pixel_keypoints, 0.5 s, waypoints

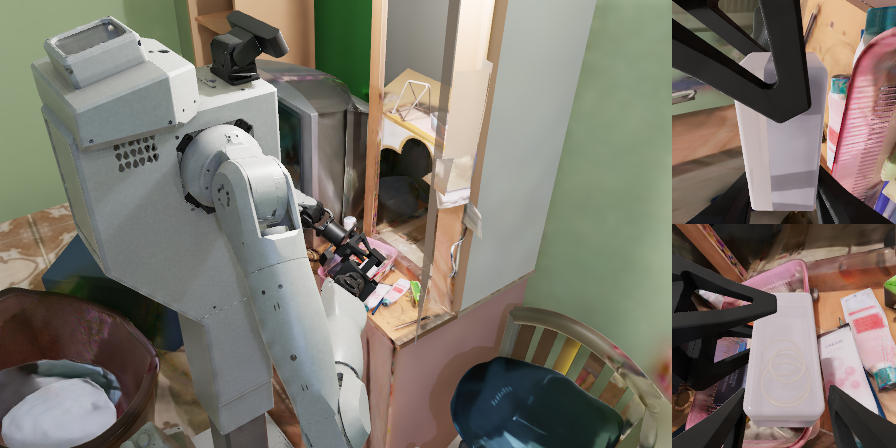R 69 141 1649, 27 -11 96, 73 67 -13, 50. L 89 101 1695, 78 62 -13, -36 60 72, 37. Camera 1155, 0 -83 -56

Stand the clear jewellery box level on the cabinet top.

R514590502518567501533586503 L499514500529562498535547502
